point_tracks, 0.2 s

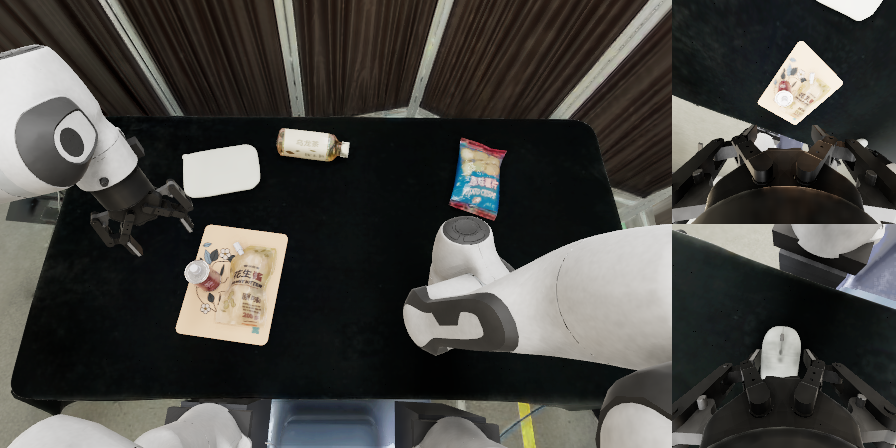R 237 220 806, 12 65 75, -94 31 -12, 66. L -307 26 651, 18 66 72, 88 -44 18, 85. Camera 853, 0 -37 -93
0: (449.8, 296.6, 0.716)
1: (460.9, 317.1, 0.812)
2: (425.7, 330.4, 0.801)
10: (123.6, 189.3, 0.564)
11: (192.1, 225.6, 0.660)
12: (135.3, 252.0, 0.641)

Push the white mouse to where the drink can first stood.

0: (431.2, 301.9, 0.713)
1: (444.2, 321.9, 0.808)
2: (408.6, 335.1, 0.798)
10: (123.5, 189.3, 0.564)
11: (192.0, 225.7, 0.660)
12: (135.2, 252.0, 0.641)
